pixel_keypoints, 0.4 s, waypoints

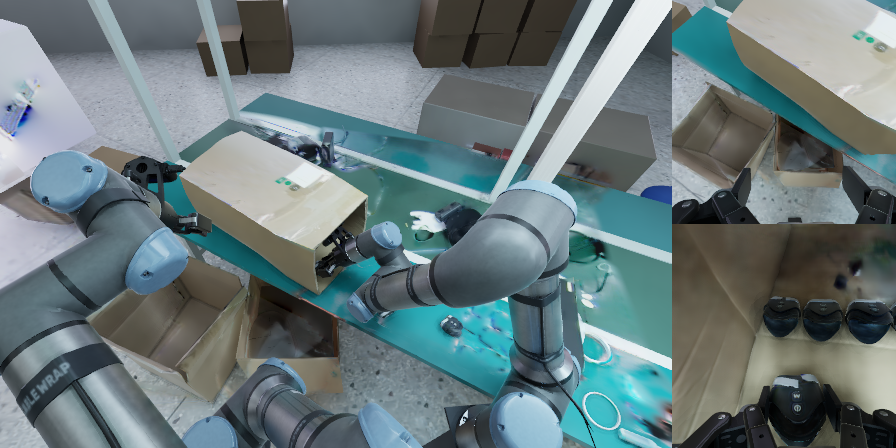R -50 140 1043, -62 36 70, 43 -59 69, 54. L -326 21 672, -2 24 97, 100 -7 4, 87. Camera 926, -1 -66 -75

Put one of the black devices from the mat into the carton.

R491542520465568521474549513
